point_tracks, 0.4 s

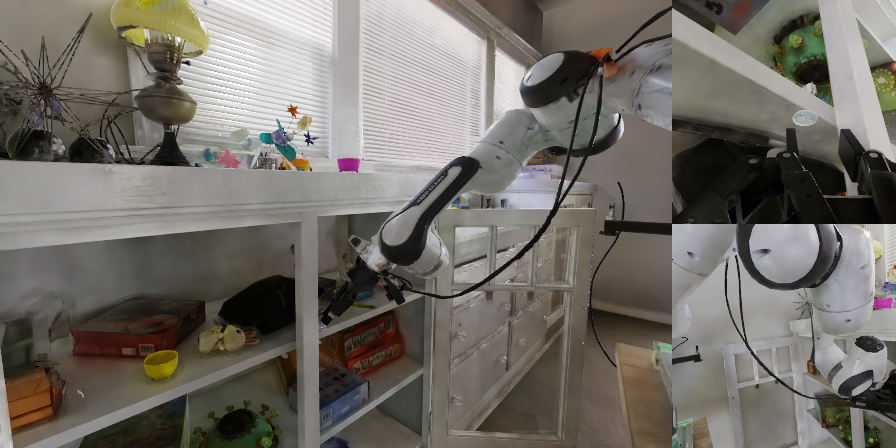R -21 228 808, -64 76 12, -7 10 -99, 36. Camera -35, -1 -99 -11
0: (358.6, 280.3, 0.793)
1: (328.5, 312.0, 0.835)
2: (326.3, 320.7, 0.780)

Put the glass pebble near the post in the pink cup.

0: (353.9, 289.0, 0.802)
1: (324.3, 319.5, 0.846)
2: (321.6, 328.7, 0.790)
